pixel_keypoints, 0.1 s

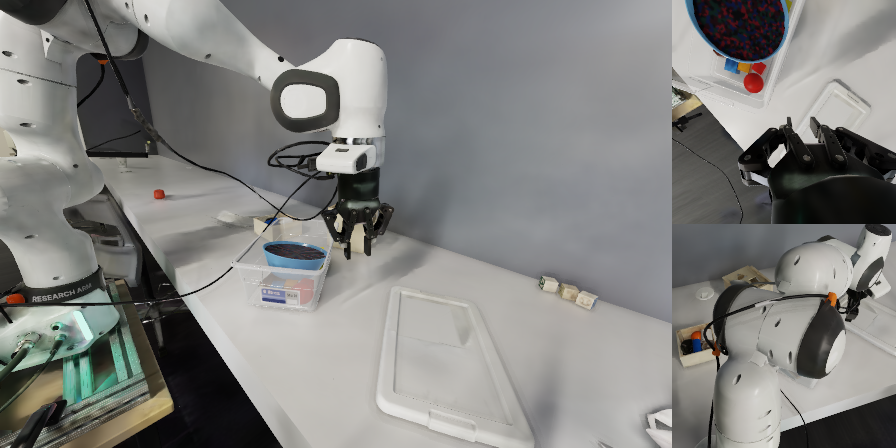R 42 54 510, 2 92 40, 96 -13 25, 38. Camera 370, 5 -95 -32

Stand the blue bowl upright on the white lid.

R495446523486536517510528522
